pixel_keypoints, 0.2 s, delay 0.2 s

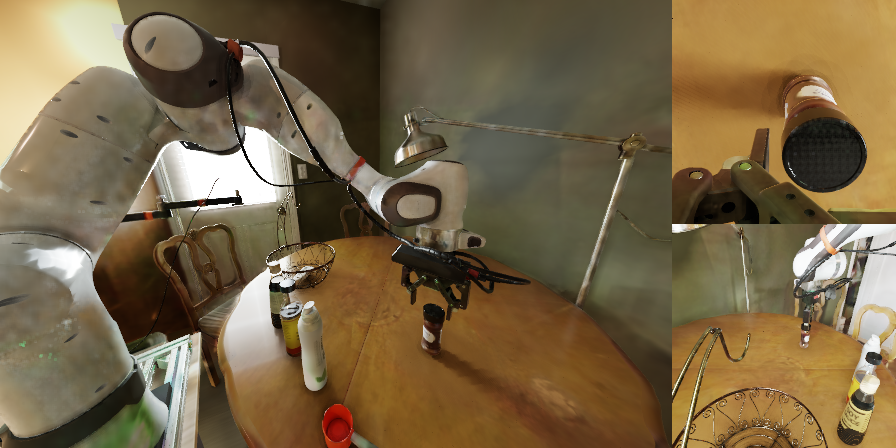R 231 210 463, 3 97 25, -72 -15 67, 79. Camera 466, -6 -96 -27

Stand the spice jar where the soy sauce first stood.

R600572507617650516577624503
